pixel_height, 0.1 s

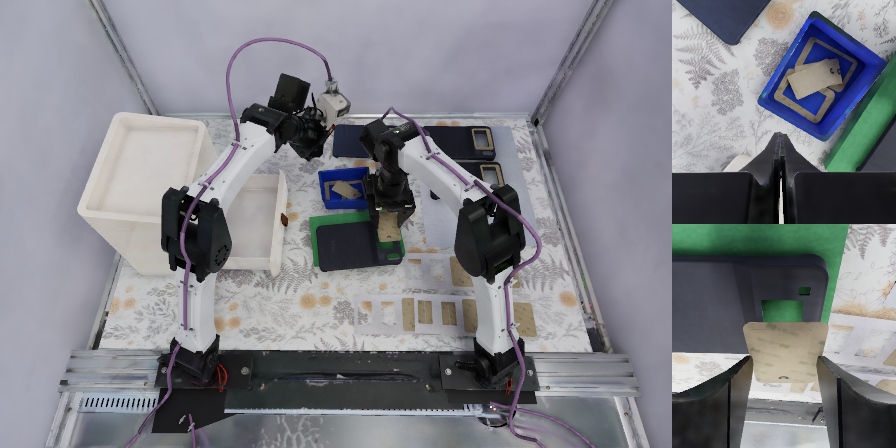R 110 847 503, -2 100 3, 99 2 12, 51. L -48 770 652, 51 73 45, 60 7 -79, 0. Camera 951, -1 86 51, 100 1 0

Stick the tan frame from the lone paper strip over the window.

R388224097499498498494 L316153173492504503500
